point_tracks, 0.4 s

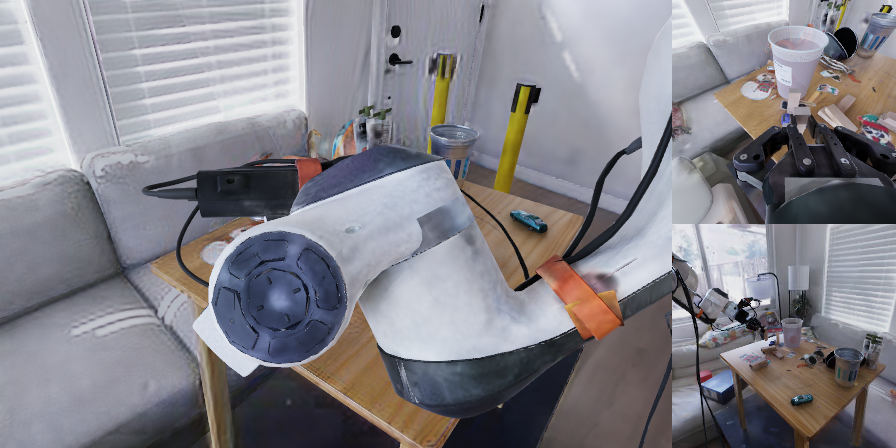R -53 56 575, -7 5 100, 100 -4 7, 24. Camera 434, 1 -85 -52
0: (291.7, 273.1, 0.455)
1: (276.7, 268.6, 0.573)
2: (311.4, 267.1, 0.576)

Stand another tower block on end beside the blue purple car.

0: (296.7, 280.9, 0.466)
1: (289.9, 274.6, 0.584)
2: (305.5, 273.9, 0.586)
